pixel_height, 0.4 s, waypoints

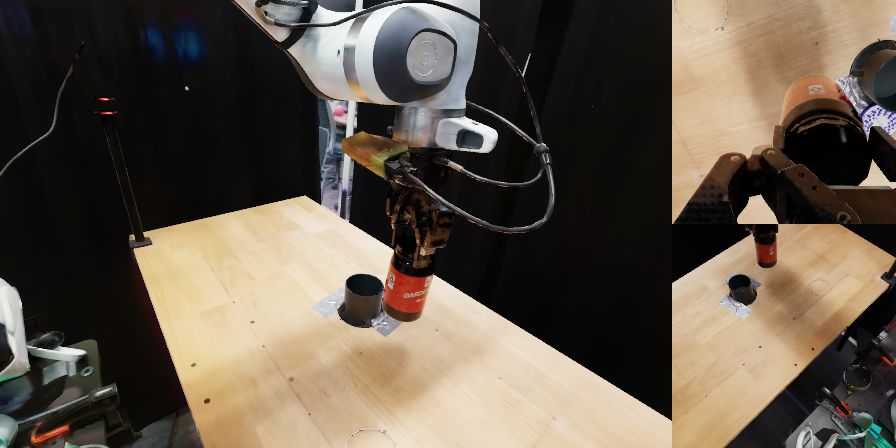R 125 272 444, 0 100 -5, -31 5 95, 61. Camera 487, 2 46 89, 100 -4 0

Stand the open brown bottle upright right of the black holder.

R422293152505499499461
